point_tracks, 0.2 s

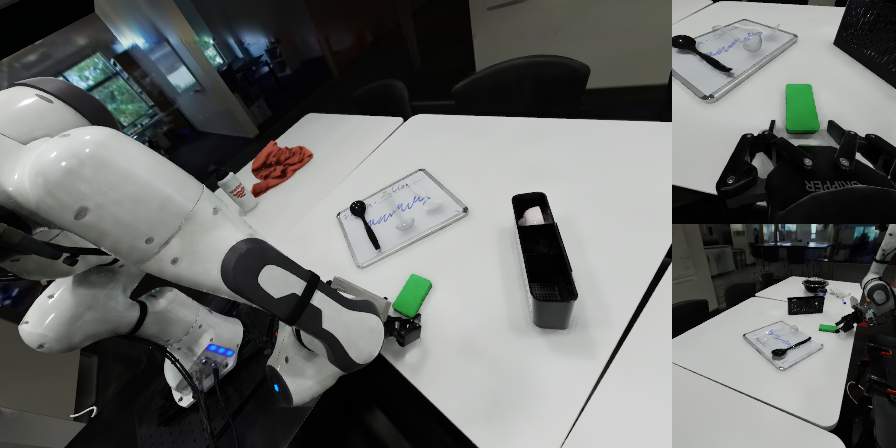R 159 201 645, 72 -14 68, 70 21 -69, 88. Camera 620, -42 -66 -63
0: (370.8, 328.3, 0.563)
1: (383.9, 299.0, 0.682)
2: (423.0, 318.3, 0.608)

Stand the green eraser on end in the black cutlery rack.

0: (369.9, 328.2, 0.561)
1: (383.2, 298.8, 0.680)
2: (422.4, 318.2, 0.606)
